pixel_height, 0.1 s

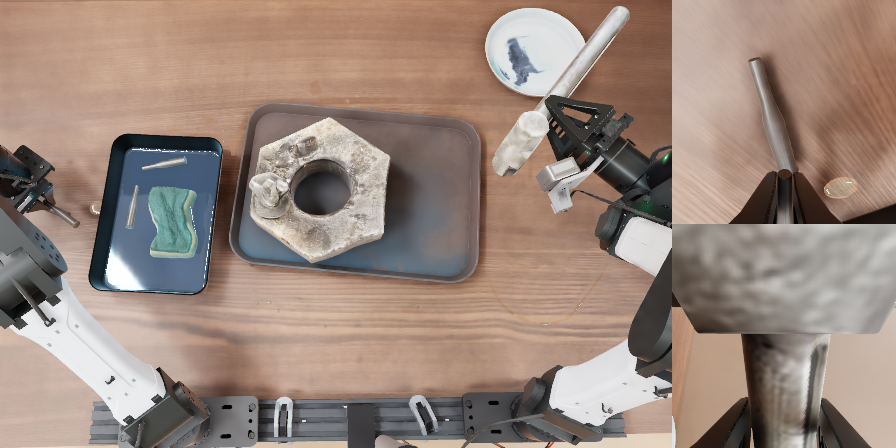R 299 694 382, -72 -1 70, 0 -100 -2, 31. L -466 867 306, 8 100 -6, 57 0 82, 8. Camera 913, 0 95 30, 100 -1 0

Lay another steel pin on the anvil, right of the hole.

R550109218500500500469 L046187094507528502492
